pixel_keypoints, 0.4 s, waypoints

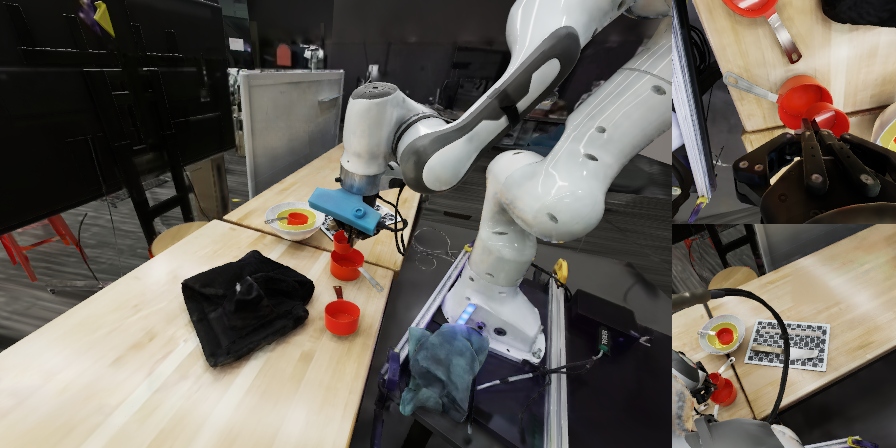R 40 42 647, -6 73 68, -84 -40 36, 4. Camera 474, 8 -85 -52

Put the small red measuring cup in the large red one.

R524473490521533494516527491
